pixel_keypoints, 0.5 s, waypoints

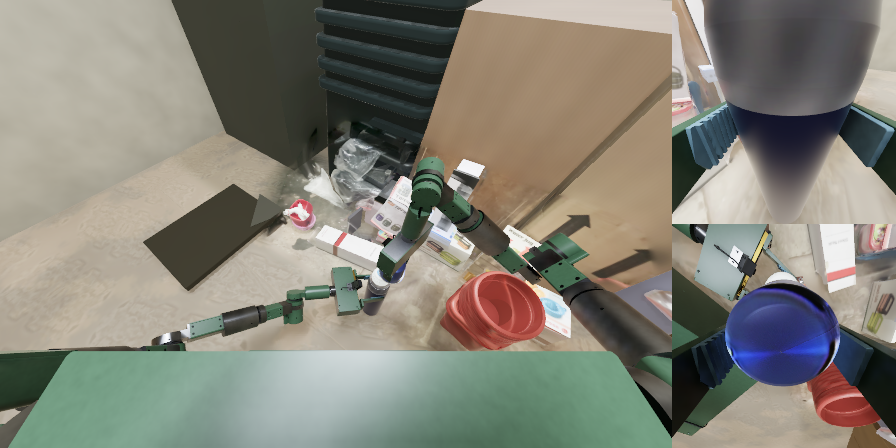R 168 124 643, 1 63 78, 72 -54 43, 69. L 141 223 801, 97 -2 22, 15 77 -61, 75. Base. Camera 972, -1 -62 -79

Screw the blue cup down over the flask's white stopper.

R557535572542579570556556555 L507599500543610507538579493 B500500500
